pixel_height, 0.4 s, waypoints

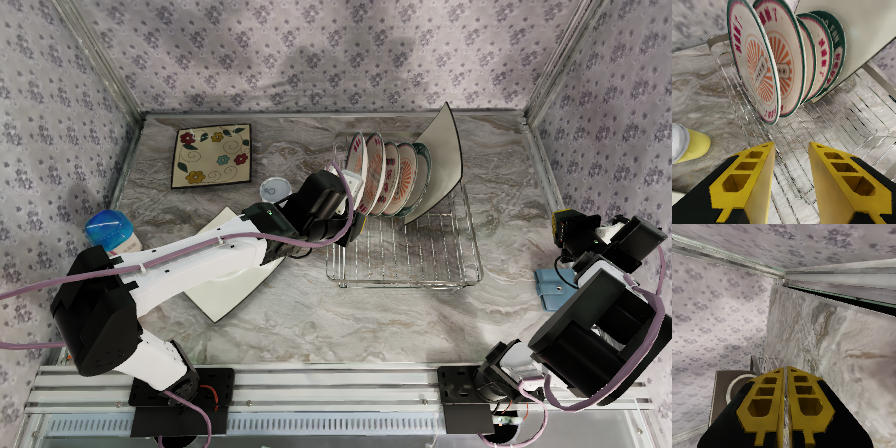R 470 722 431, -4 44 89, 22 88 -43, 0. L 20 678 409, 47 69 55, 84 -15 -53, 31. Camera 852, -1 87 50, 100 1 0

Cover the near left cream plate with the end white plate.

R549224110499502520500 L349199199514489496501
